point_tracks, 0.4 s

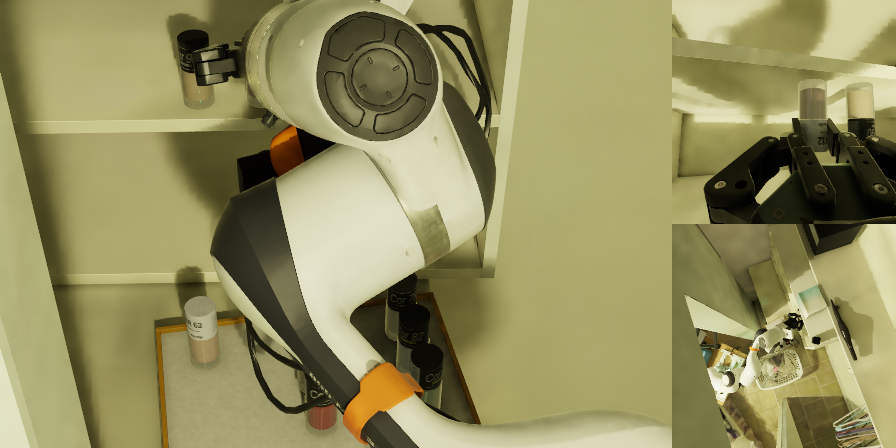R -65 -148 898, -26 -21 94, -96 19 -22, 27. Camera 1504, -1 -77 -63
0: (291.0, 58.9, 0.785)
1: (286.3, 46.7, 0.904)
2: (233.2, 55.0, 0.893)

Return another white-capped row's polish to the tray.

0: (293.6, 47.6, 0.771)
1: (273.8, 37.9, 0.886)
2: (250.2, 41.5, 0.882)
